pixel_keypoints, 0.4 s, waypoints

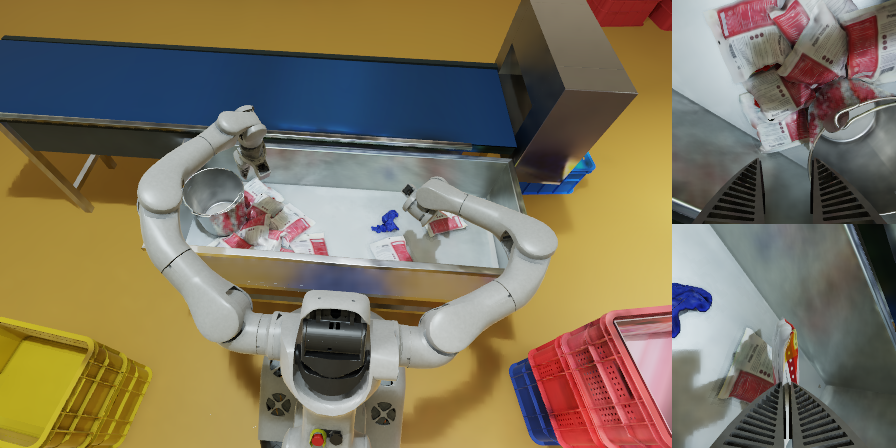R 358 -72 1315, 37 -8 92, 59 -75 -30, 4. L -303 -186 1299, -20 25 95, -84 46 -30, 48. Camera 1285, 1 -53 -85

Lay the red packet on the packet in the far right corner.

R601469554611475540614472542 L410410513395429506416420513
